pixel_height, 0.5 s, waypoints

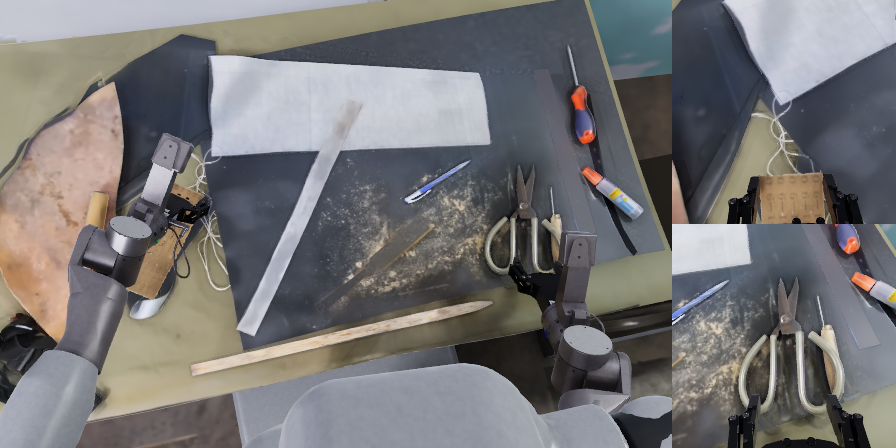R 339 1217 207, 0 76 65, 99 7 -7, 63. L -258 1210 329, 18 83 52, 92 5 -40, 60. Camera 1301, 0 97 22, 100 0 0

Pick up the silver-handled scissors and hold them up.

R530254050502495500499 L190199065502498499486
